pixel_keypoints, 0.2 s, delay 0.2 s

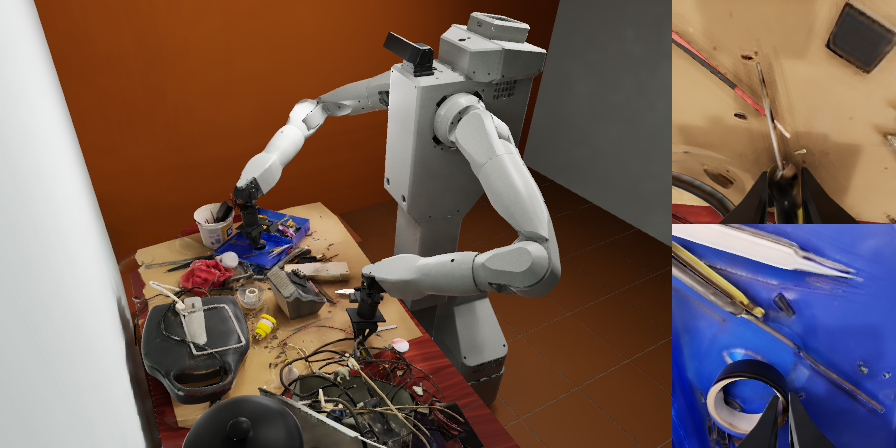R -292 74 1812, 9 86 50, -49 48 -73, 7. L 70 341 1476, -18 90 41, 94 4 33, 20. Camera 1134, 0 -83 -56

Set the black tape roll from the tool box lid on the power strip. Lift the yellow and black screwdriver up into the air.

R414489501423530499420533503 L533623501528672499521672504
